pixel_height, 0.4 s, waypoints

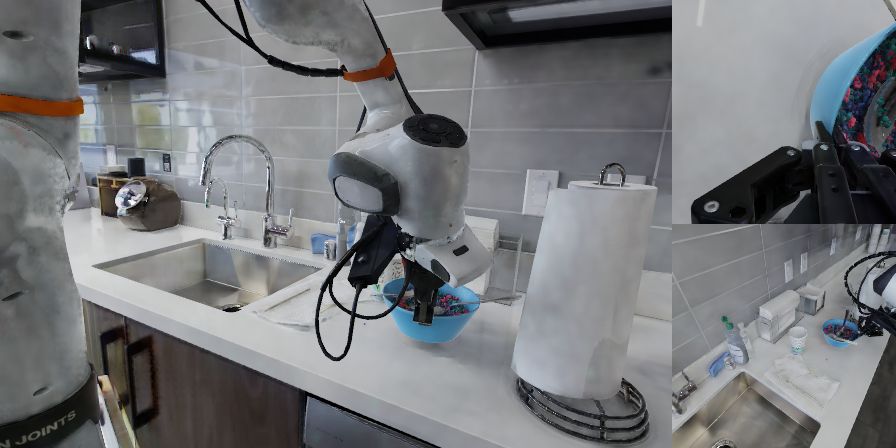R 157 285 595, 14 88 45, 26 -47 84, 4. Camera 370, 1 21 98, 100 -3 0

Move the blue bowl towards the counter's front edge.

R407330093500482500496
